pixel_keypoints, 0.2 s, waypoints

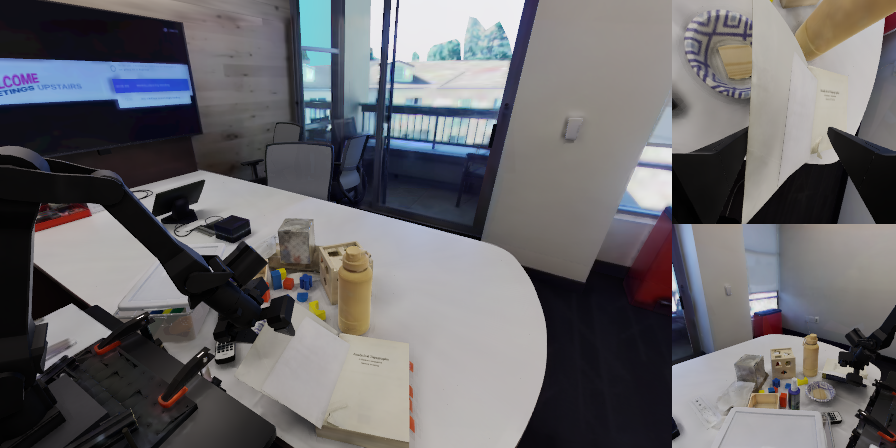R -134 244 652, 50 67 54, 86 -34 -37, 86. Camera 648, -1 -90 -43

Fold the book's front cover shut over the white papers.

R403620480423670483460655486
